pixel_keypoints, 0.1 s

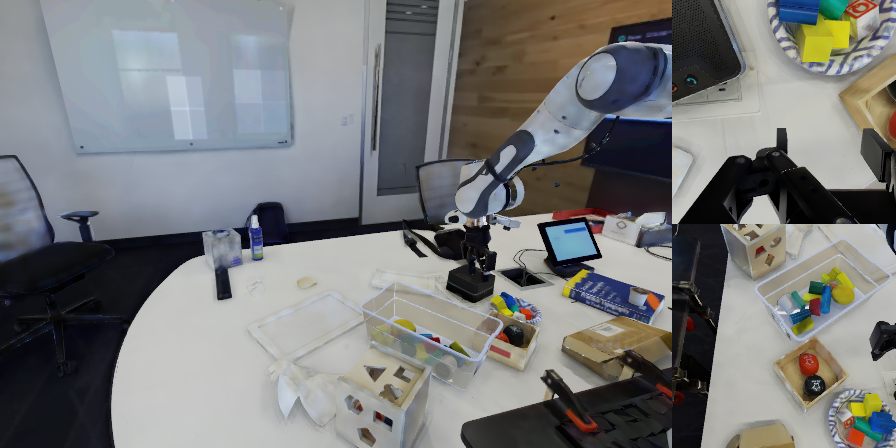R 434 156 1081, 14 95 27, 23 24 -94, 60. Camera 662, 1 -94 -35

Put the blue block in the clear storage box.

R649519505644567503658581512
